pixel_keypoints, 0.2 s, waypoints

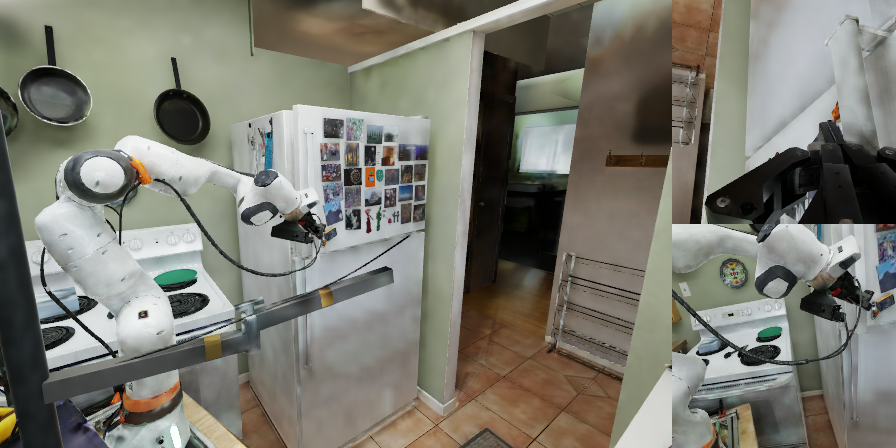R -59 43 1141, 41 50 77, -84 -13 53, 0. Camera 587, 0 -98 -20

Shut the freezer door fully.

R462493506482518502478518503
